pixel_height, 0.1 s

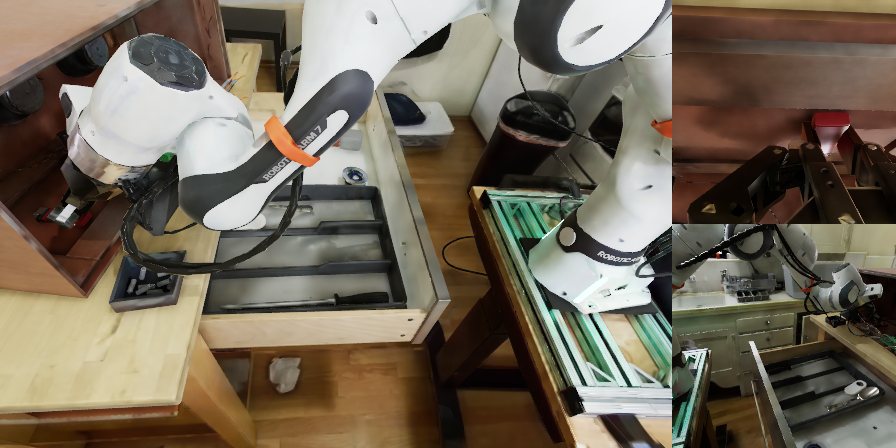R -388 389 348, -69 72 6, -8 0 -100, 23. Camera 414, 4 74 67, 100 -6 0

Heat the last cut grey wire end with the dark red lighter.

R071215024500500500482
